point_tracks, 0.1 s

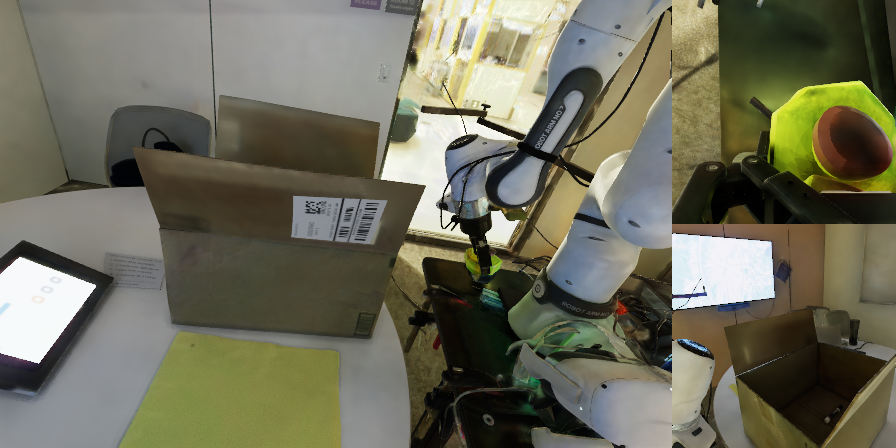R 386 104 861, 33 84 44, -16 51 -85, 79. Camera 628, 15 -84 -52
0: (476.2, 225.3, 0.808)
1: (478.4, 252.3, 0.903)
2: (486.7, 275.4, 0.819)

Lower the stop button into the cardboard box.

0: (472.7, 198.8, 0.778)
1: (476.4, 233.5, 0.861)
2: (480.4, 249.9, 0.793)
